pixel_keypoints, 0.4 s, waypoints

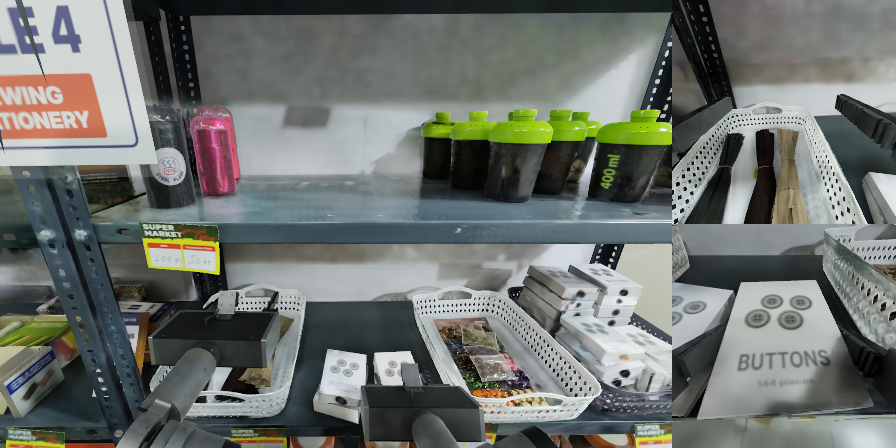R 121 297 559, 1 17 99, 100 0 -1, 79. L -165 140 561, 4 -19 98, 100 1 -4, 92. Base. Camera 516, -1 -94 -33

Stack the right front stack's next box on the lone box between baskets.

R578776505547734503578734504 B500500500
